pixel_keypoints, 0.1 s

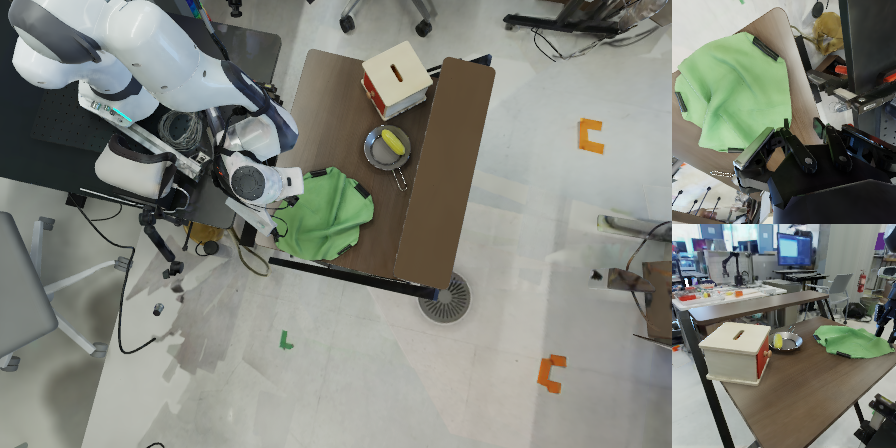R -150 -101 1242, 8 -5 100, -79 -62 3, 48. Camera 1297, -1 -15 -99

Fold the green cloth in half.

R440449516461463513439439515
